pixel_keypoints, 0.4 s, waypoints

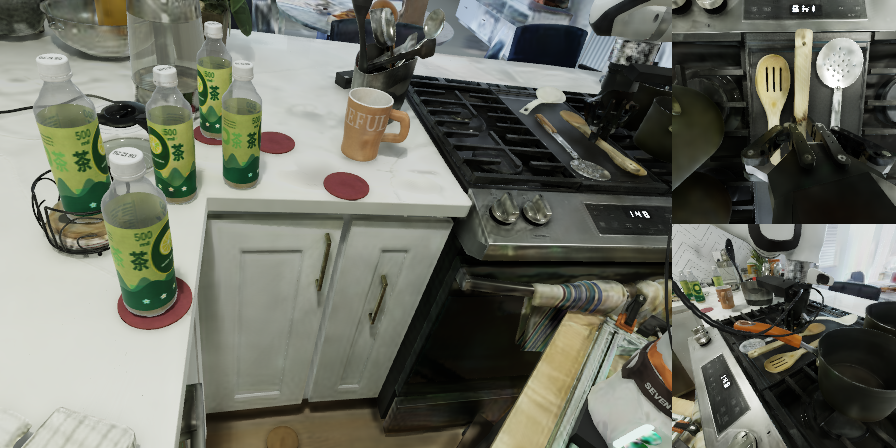R 642 -212 1045, -11 88 46, -98 -3 -18, 23. Camera 461, 15 -76 -63

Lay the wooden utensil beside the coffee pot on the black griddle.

R774302516756375515750374519
